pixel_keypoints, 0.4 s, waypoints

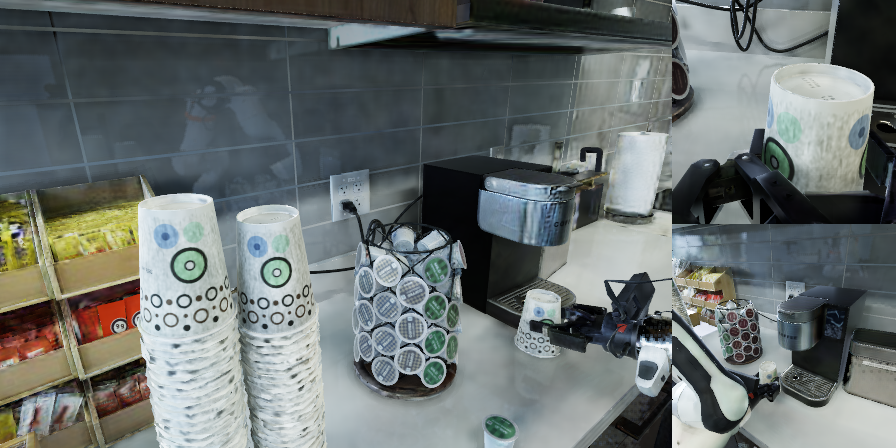R 414 190 801, -67 -4 74, 73 -25 64, 72. Camera 514, -4 -95 -32

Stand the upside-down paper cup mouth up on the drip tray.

R784632470701628473719602475
